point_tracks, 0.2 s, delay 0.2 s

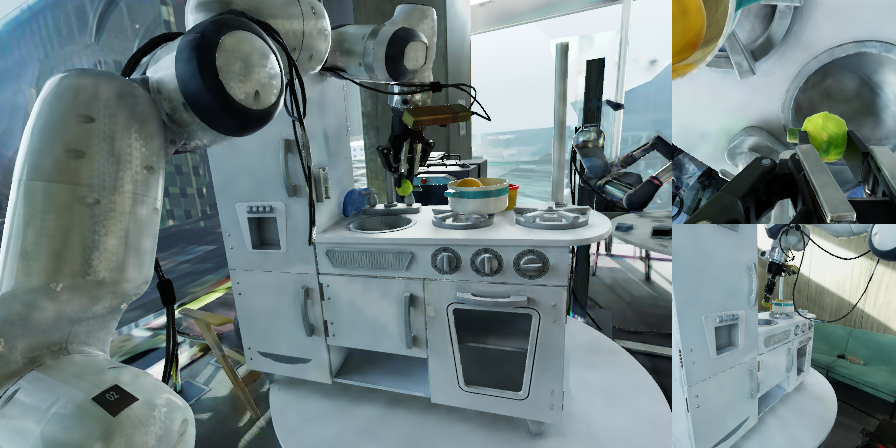R 155 -97 843, 2 89 46, -92 19 -33, 30. Camera 220, -10 -97 -24
0: (407.6, 128.3, 0.788)
1: (413.3, 179.6, 0.851)
2: (394.5, 183.0, 0.835)

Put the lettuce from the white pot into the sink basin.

0: (388.8, 167.8, 0.827)
1: (386.8, 214.0, 0.892)
2: (378.6, 215.6, 0.883)
